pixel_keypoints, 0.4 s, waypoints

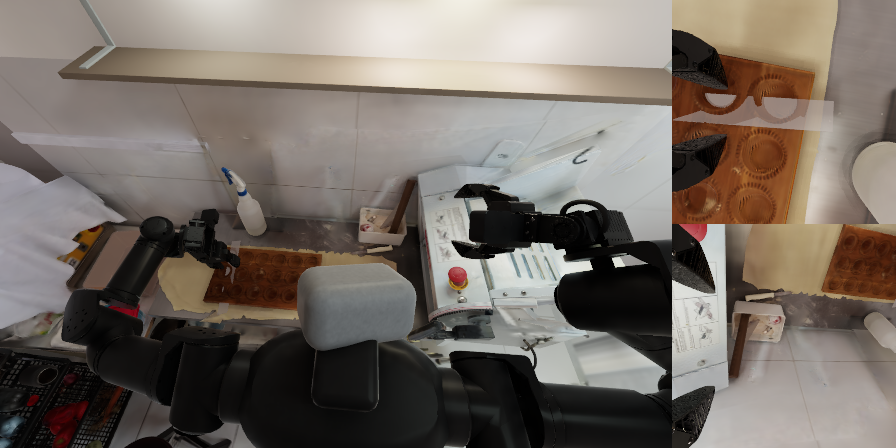R 259 -11 587, -30 -8 95, 3 -100 -8, 91. L -399 159 982, 5 47 88, 100 -10 0, 47. Camera 942, 0 -57 -82

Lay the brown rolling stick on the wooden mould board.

R662499500613532501617454500 L384526453409546459387547460
